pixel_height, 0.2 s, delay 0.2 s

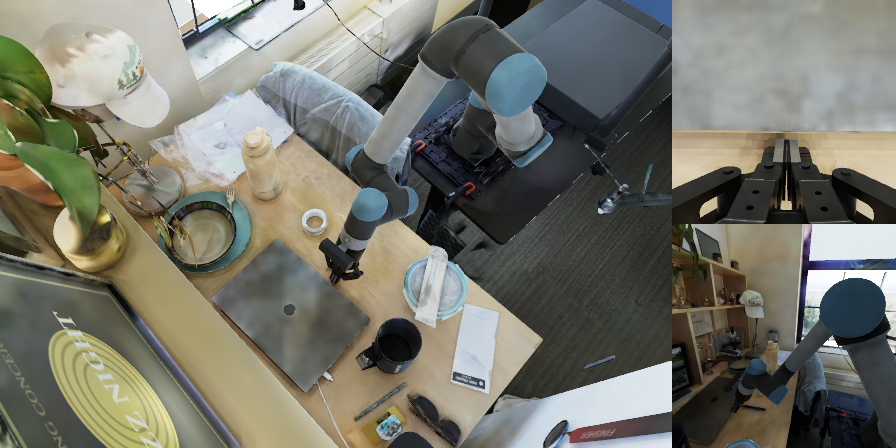R -4 1183 443, -29 91 -31, -74 -1 68, 1. Camera 1208, 0 89 46, 100 0 0

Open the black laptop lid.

R335278025500500500499
